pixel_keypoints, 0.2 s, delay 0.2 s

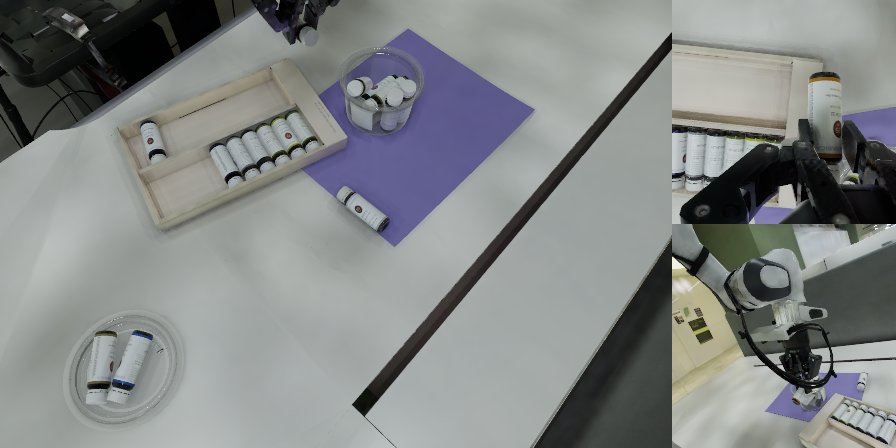R -48 -254 602, -15 25 96, 82 -50 26, 23. Camera 558, 0 -45 -89

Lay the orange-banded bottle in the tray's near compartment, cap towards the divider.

R434168526422251530435242518
